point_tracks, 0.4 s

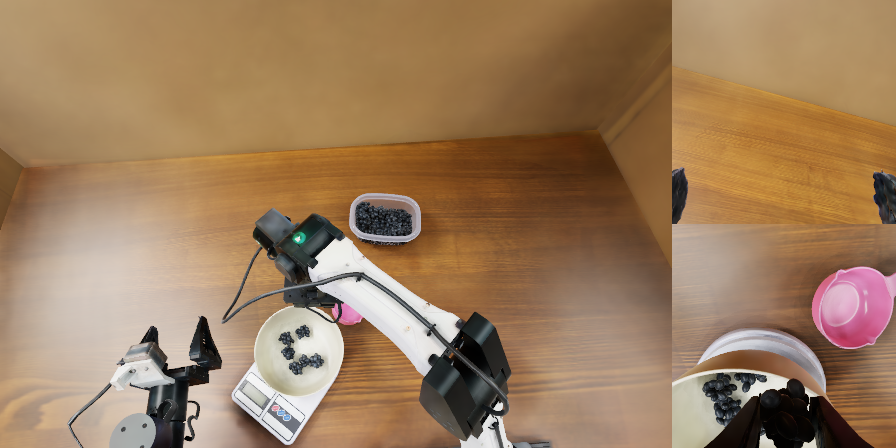R -36 139 736, 2 44 90, 100 0 -2, 20. L -269 177 667, -10 -84 54, 96 -22 -17, 88. Camera 865, -1 -47 -88
0: (312.4, 277.3, 0.629)
1: (306.1, 297.9, 0.736)
2: (327.6, 298.0, 0.736)
10: (168.3, 405.3, 0.602)
11: (206.5, 322.9, 0.658)
12: (149.6, 334.1, 0.676)

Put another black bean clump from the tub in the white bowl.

0: (297.4, 306.9, 0.614)
1: (295.2, 326.7, 0.719)
2: (316.3, 327.2, 0.717)
10: (168.3, 405.3, 0.602)
11: (206.6, 322.9, 0.657)
12: (149.7, 334.0, 0.676)
